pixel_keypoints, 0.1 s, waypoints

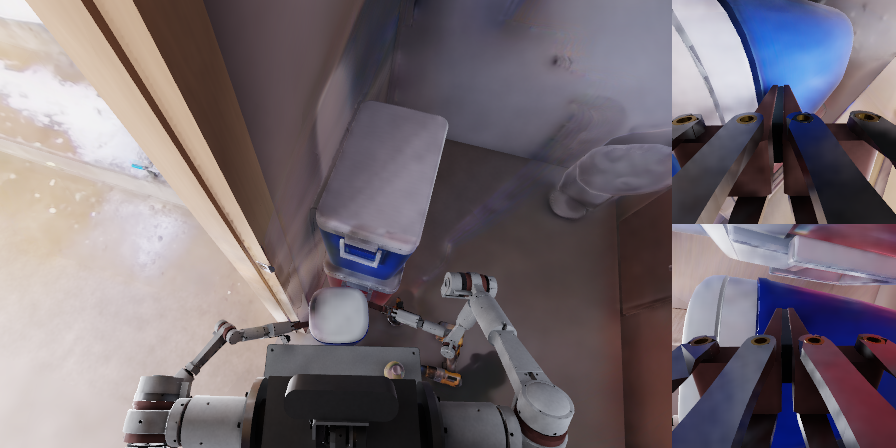R 143 324 1375, -89 -26 37, 27 36 89, 0. L -120 390 1337, 65 10 76, -73 36 58, 0. Camera 1716, -2 -46 -89

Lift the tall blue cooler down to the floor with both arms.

R563638504534621503535622503 L447656504468650503472649503
